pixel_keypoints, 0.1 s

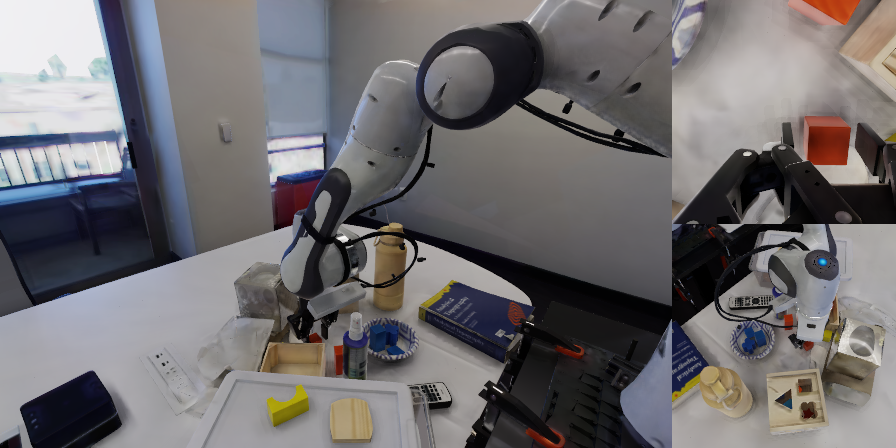R -50 290 817, 1 93 36, -81 22 -54, 51. Camera 590, -1 -93 -36

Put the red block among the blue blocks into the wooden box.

R477611504492662505466681500
